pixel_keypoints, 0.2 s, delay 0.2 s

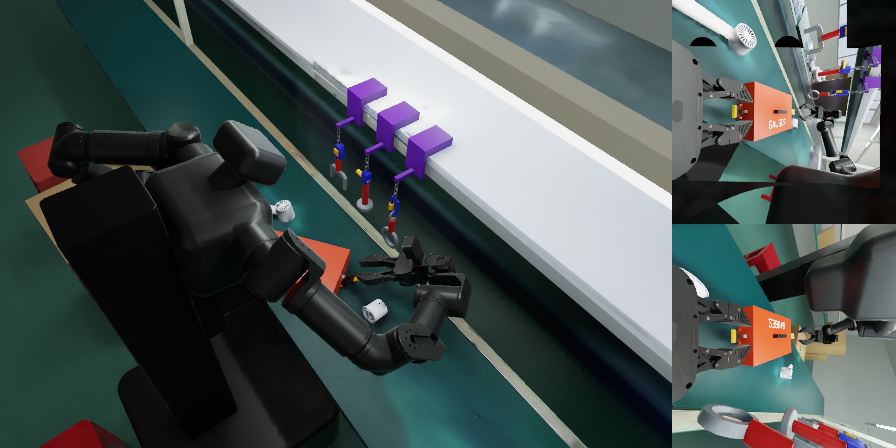R 74 133 1459, -86 6 51, 32 -72 62, 39. L -280 43 1537, 86 50 13, -32 72 -62, 38. Camera 1292, -1 -65 -76

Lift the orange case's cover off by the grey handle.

R563565497522580495529552499 L375491497404532495413508499
